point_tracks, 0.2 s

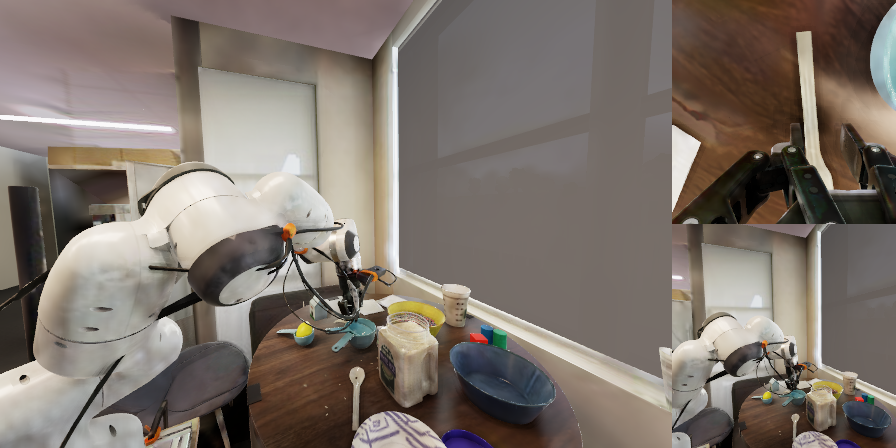R 62 330 721, 12 99 -2, -56 5 -83, 34. Camera 400, -2 -100 -6
0: (350.1, 286.0, 0.723)
1: (358.1, 317.9, 0.743)
2: (350.4, 324.8, 0.699)

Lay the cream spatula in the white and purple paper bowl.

0: (350.0, 288.7, 0.727)
1: (357.9, 320.0, 0.749)
2: (350.4, 327.2, 0.704)
